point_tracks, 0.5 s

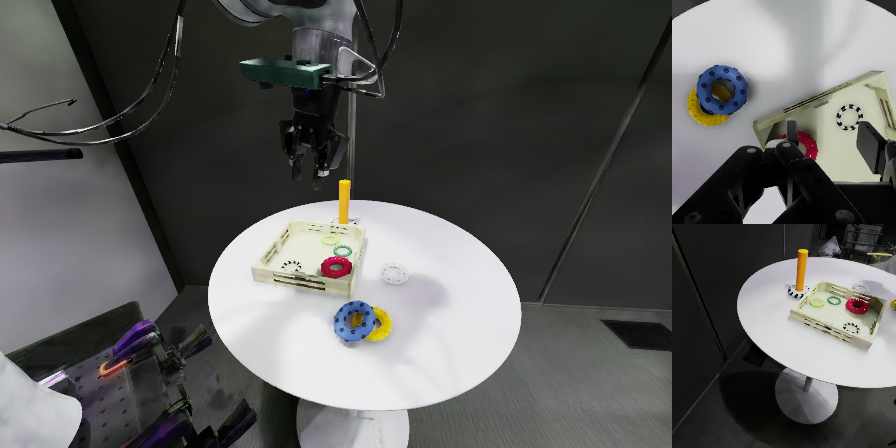R -55 -83 456, -17 88 44, -80 -38 46, 48. Camera 477, 0 -88 -48
0: (314.8, 109.3, 0.402)
1: (320.7, 184.9, 0.440)
2: (293.6, 174.1, 0.471)

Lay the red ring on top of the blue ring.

0: (323.9, 169.2, 0.563)
1: (334.5, 219.7, 0.602)
2: (313.7, 212.1, 0.637)
